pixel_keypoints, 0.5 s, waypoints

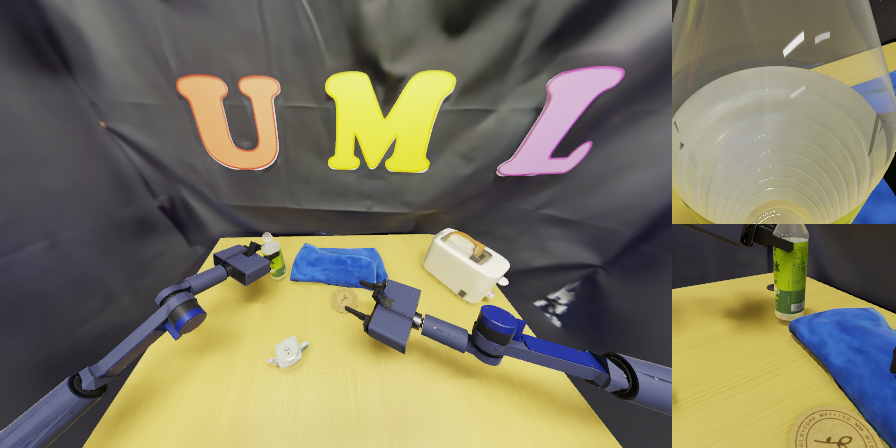R 58 196 515, -85 -19 50, 51 -55 66, 82. L -236 94 662, 47 -24 85, 86 31 -39, 63. Base. Camera 651, 0 -78 -63

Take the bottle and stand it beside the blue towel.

R565635500511632494530584505 L403562504441545507426535499 B500500500
